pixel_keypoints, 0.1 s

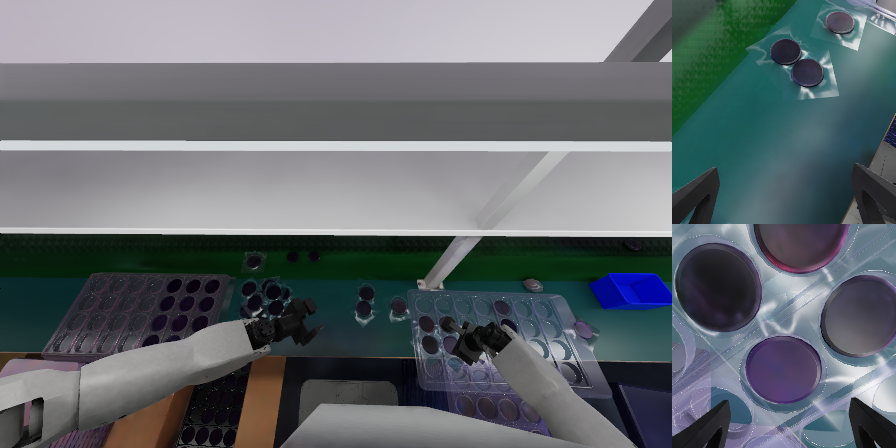R 441 430 849, -8 50 86, 61 -66 44, 75. L -74 305 782, 60 6 80, 56 68 -47, 84. Base. Camera 1012, -1 -56 -83

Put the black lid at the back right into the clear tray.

R649682476619701480633664482 L450653500487660497469616503 B500500500
